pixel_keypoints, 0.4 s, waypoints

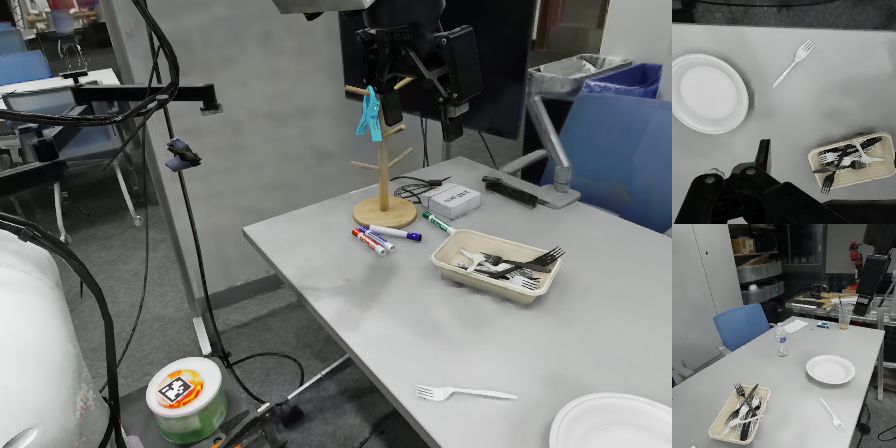R 92 -98 494, 23 82 52, -54 -33 77, 89. Camera 579, -7 -87 -49

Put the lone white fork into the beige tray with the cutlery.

R636400701657564686615499671
